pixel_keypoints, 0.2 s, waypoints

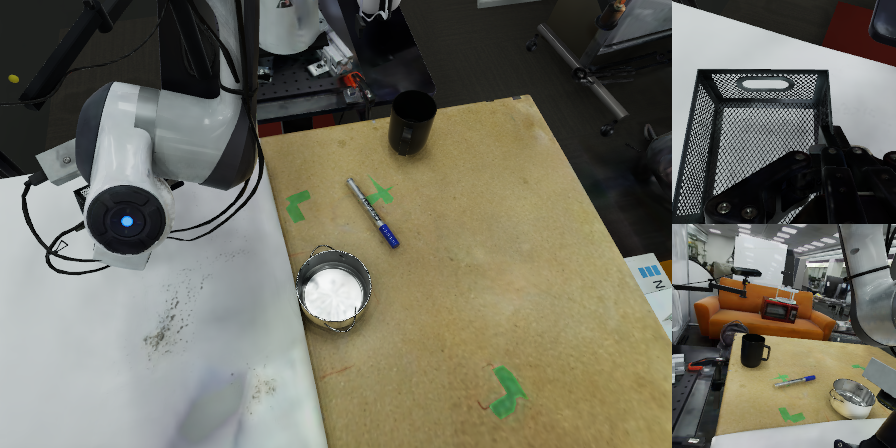R -323 -55 726, -36 -15 92, 85 -47 25, 3. Camera 701, 0 -47 -88

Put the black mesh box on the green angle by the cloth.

R326457499324450501334443499
